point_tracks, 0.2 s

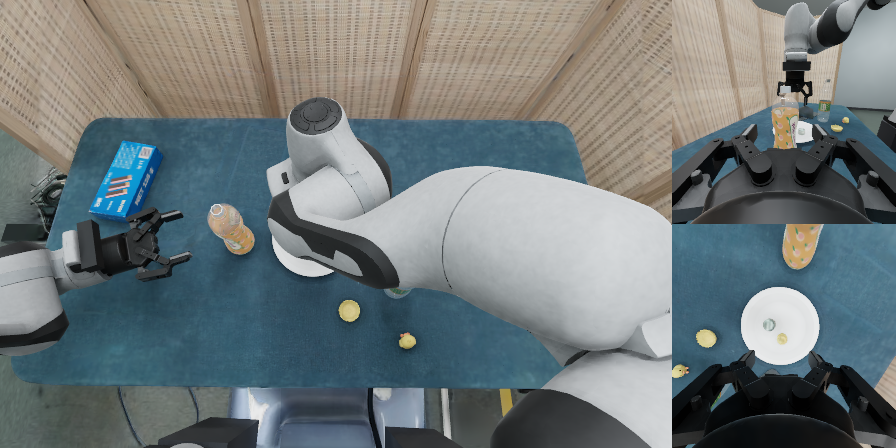R -30 -24 781, -1 36 93, -29 -89 34, 85. L -309 21 740, 94 -30 17, 34 88 -34, 85. Camera 844, 1 -36 -93
0: (320.3, 187.4, 0.669)
1: (329.1, 235.1, 0.763)
2: (315.3, 191.9, 0.799)
10: (121.8, 252.9, 0.719)
11: (188.6, 258.0, 0.722)
12: (178.4, 212.0, 0.757)

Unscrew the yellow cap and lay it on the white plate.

0: (320.7, 187.7, 0.669)
1: (329.3, 235.5, 0.762)
2: (315.6, 192.3, 0.798)
10: (121.8, 253.0, 0.719)
11: (188.6, 258.1, 0.722)
12: (178.5, 212.1, 0.757)
